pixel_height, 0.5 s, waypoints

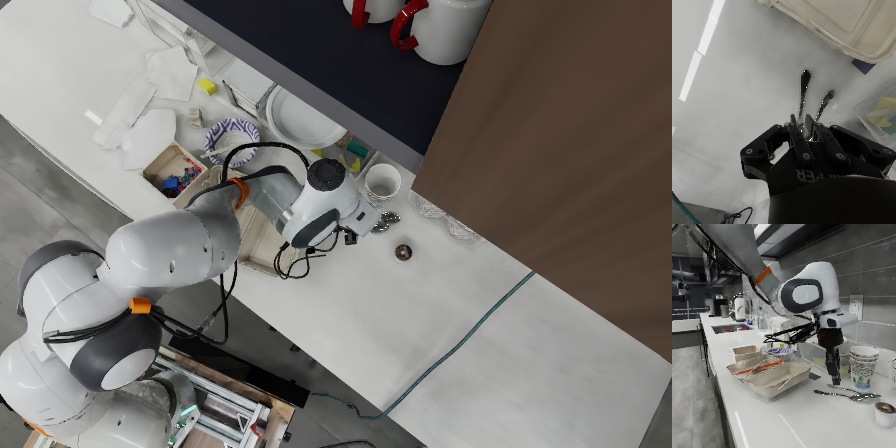R 41 1058 309, 17 98 0, -7 1 100, 24. Camera 1125, 0 96 29, 100 0 0

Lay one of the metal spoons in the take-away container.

R358229013501504500501
